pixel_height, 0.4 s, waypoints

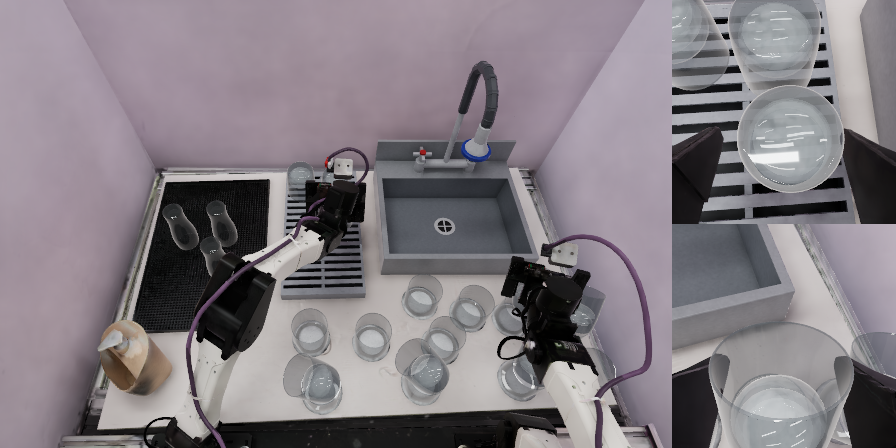R 442 775 399, 37 34 86, 93 -15 -34, 78. L 10 820 638, 3 42 91, 100 1 -3, 85. Camera 934, 1 82 57, 100 -1 0

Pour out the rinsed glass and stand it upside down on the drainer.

R550253235514502498459 L349187205505500483501
